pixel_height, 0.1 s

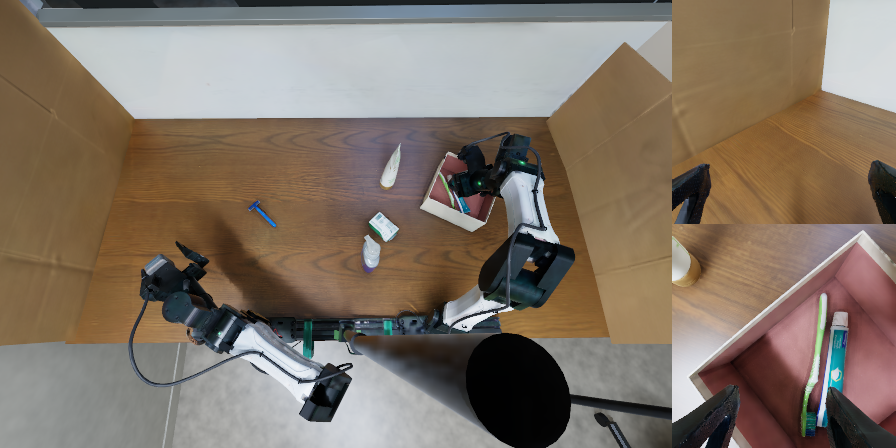R 372 760 397, -20 89 41, 92 3 38, 50. L -409 667 141, -71 9 70, 70 0 71, 92. Camera 903, 0 95 33, 100 0 0

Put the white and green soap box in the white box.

R438194157500483497513 L163259236
